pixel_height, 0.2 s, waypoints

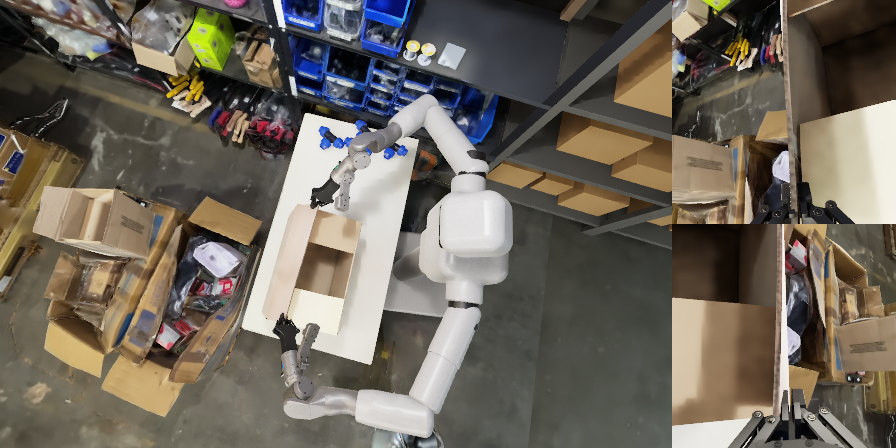R -77 1160 337, -62 61 -50, -76 -63 16, 3. L -171 1164 -43, -26 53 81, 76 63 -17, 3. Camera 1588, 0 97 23, 100 0 0

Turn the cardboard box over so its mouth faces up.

R313209413501501502497 L284317410501501502497
